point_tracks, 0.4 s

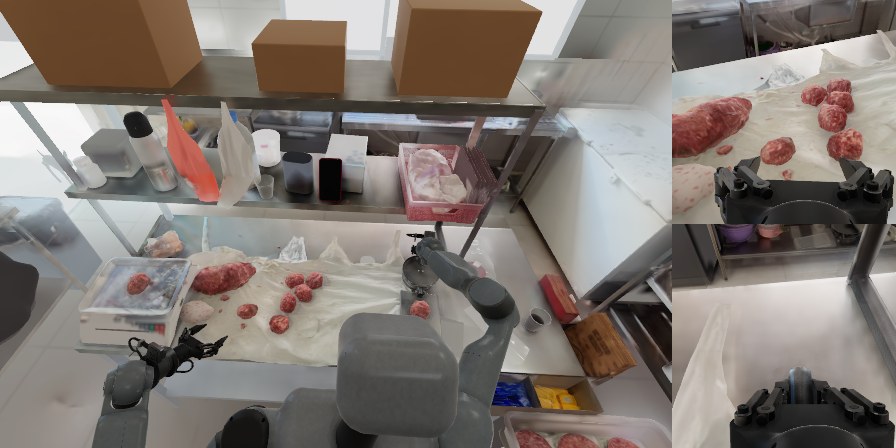R 390 127 1427, 10 10 99, 99 11 -11, 26. L -394 351 984, 35 -13 93, 90 33 -30, 89. Camera 1145, 1 -70 -72
0: (422.6, 250.6, 1.308)
1: (413.1, 250.2, 1.429)
2: (422.9, 251.4, 1.424)
10: (186.0, 350.2, 0.873)
11: (229.1, 338.4, 0.968)
12: (203.1, 323.9, 1.000)

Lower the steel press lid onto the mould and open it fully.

0: (425.6, 247.5, 1.254)
1: (418.7, 242.6, 1.374)
2: (423.2, 243.2, 1.372)
